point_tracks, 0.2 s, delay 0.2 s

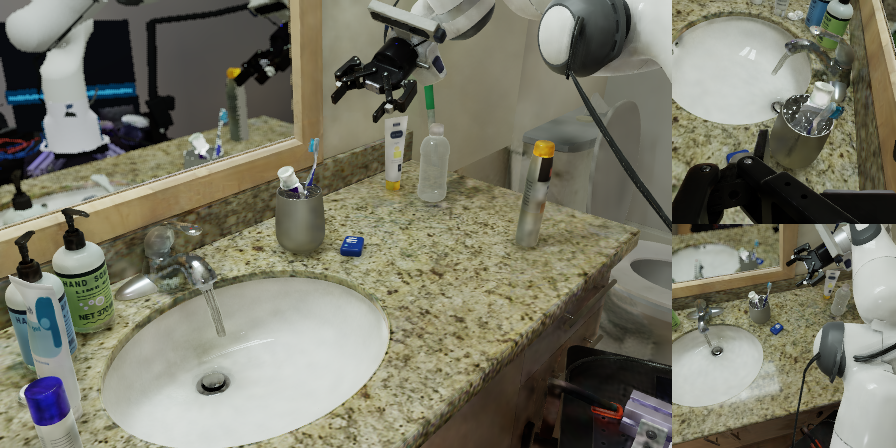R 29 -202 1064, -59 73 -35, -80 -45 41, 88. Camera 527, 0 -89 -45
0: (390.2, 67.6, 1.106)
1: (377.6, 121.7, 1.042)
2: (328.6, 99.4, 1.086)

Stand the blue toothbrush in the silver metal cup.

0: (390.0, 67.0, 1.110)
1: (377.6, 121.1, 1.045)
2: (328.6, 98.9, 1.090)
